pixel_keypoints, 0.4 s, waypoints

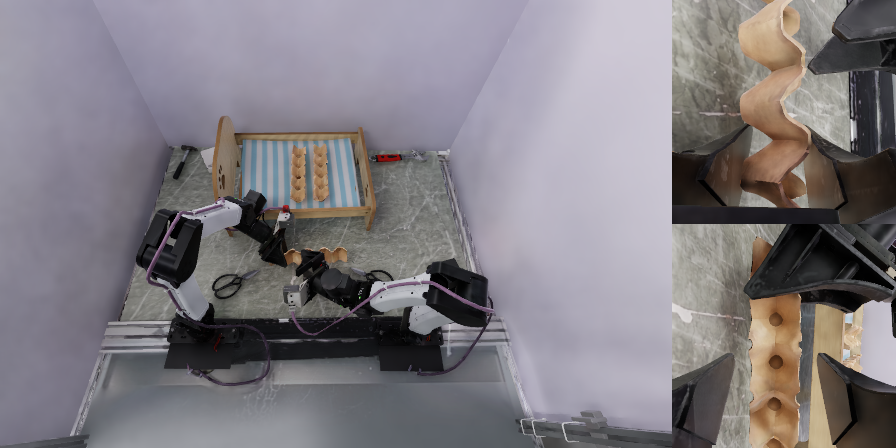R -96 119 932, -79 -30 54, -3 -85 -52, 71. L -159 107 976, 78 52 33, 2 51 -86, 43. Camera 974, 6 -51 -86

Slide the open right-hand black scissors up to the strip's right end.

R519592480487582483487549490 L417523496449559508451542497
